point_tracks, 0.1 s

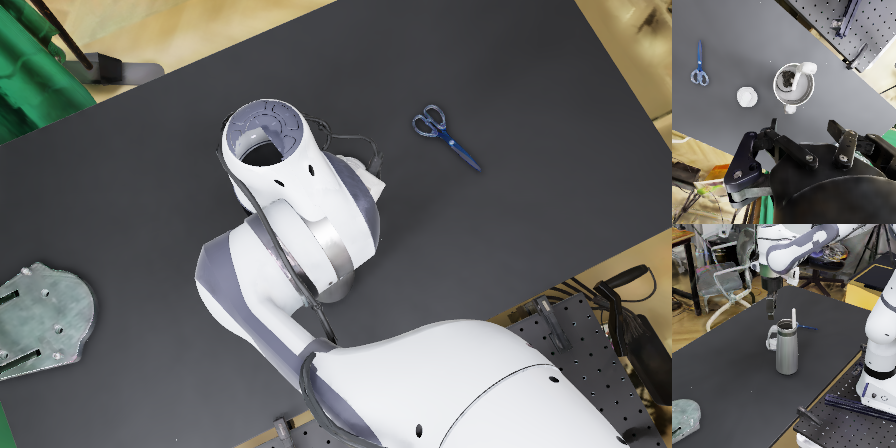R -69 8 901, -1 25 97, -52 82 -22, 84. Camera 1161, 0 -23 -97
0: (280.2, 206.0, 0.784)
1: (306.5, 199.5, 0.912)
2: (266.1, 261.4, 0.889)

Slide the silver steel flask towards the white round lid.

0: (281.9, 200.9, 0.785)
1: (308.2, 193.7, 0.912)
2: (268.5, 256.0, 0.891)
